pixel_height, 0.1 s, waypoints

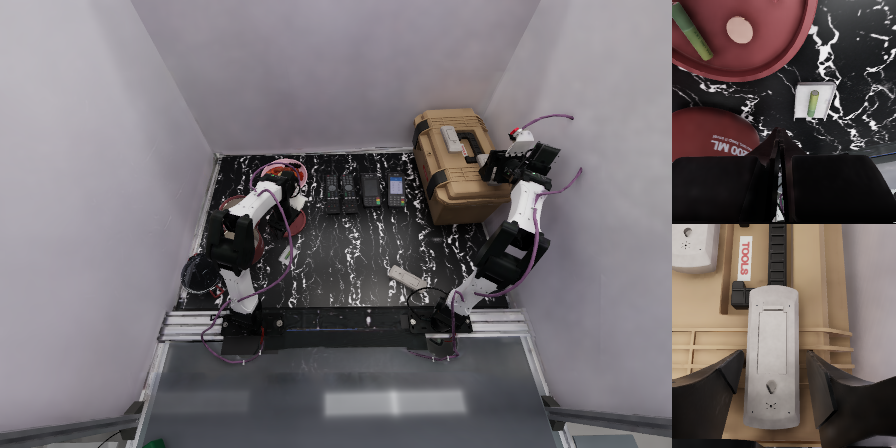R 521 719 630, -6 49 87, 100 0 7, 61. L -200 882 468, -2 100 -4, 86 0 -51, 0. Camera 952, 0 86 50, 100 0 0

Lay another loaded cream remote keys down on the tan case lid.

R497161274500500500501 L281236071500500500500
